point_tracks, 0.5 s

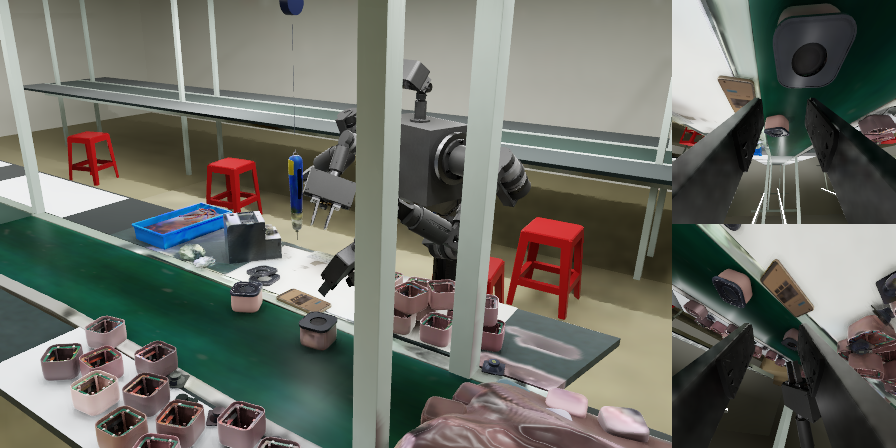R -52 -3 1854, -28 92 -27, 94 32 12, 36. L -22 170 1586, -48 67 56, -51 31 -80, 34. Camera 853, 0 -94 -34
0: (330.3, 188.4, 1.887)
1: (311.2, 220.1, 1.851)
2: (327.9, 225.8, 1.858)
10: (349.9, 258.9, 1.518)
11: (322.4, 291.5, 1.564)
12: (332.9, 283.5, 1.608)

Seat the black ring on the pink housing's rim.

done
